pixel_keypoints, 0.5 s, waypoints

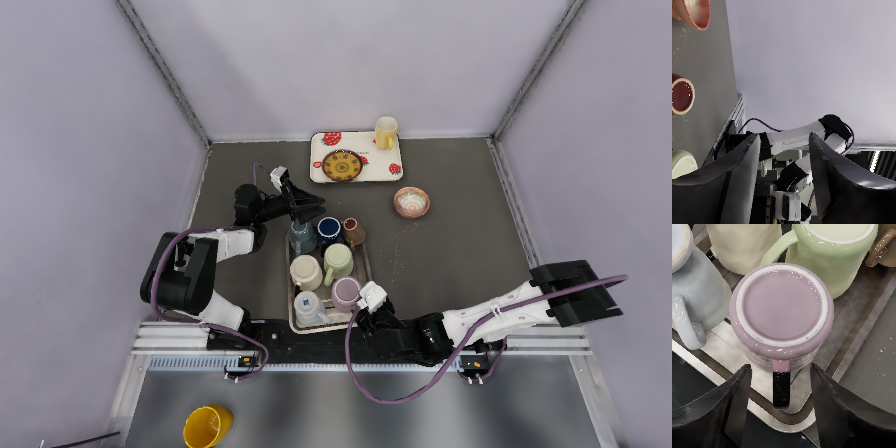R 65 216 757, -59 -40 70, 74 -61 28, 48. L -43 -54 766, 93 -33 16, -3 -50 -87, 41. Camera 852, -4 -48 -88

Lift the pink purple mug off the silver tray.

R557669538517637534532615532 L441492500483461505485478496
